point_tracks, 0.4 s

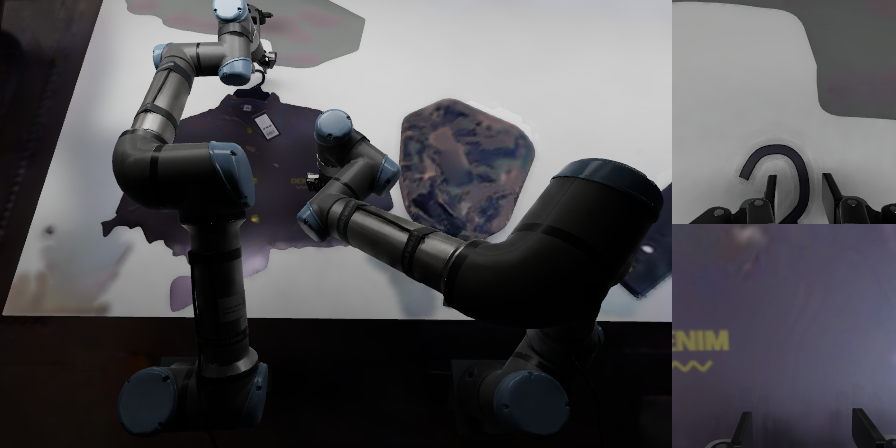R -3 -83 1031, 1 35 94, 100 0 -1, 70. L -237 -480 1175, 2 5 100, 100 6 -3, 34. Camera 978, 0 -35 -94
0: (334.3, 172.4, 0.918)
1: (318.3, 193.5, 1.031)
2: (351.3, 193.4, 1.030)
10: (249.7, 49.3, 1.055)
11: (268.2, 69.5, 1.174)
12: (250.7, 68.6, 1.175)

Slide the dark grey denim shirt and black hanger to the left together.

0: (336.6, 179.2, 0.938)
1: (320.6, 199.0, 1.051)
2: (353.0, 199.4, 1.050)
10: (253.3, 56.1, 1.080)
11: (271.0, 75.1, 1.199)
12: (253.9, 74.3, 1.201)
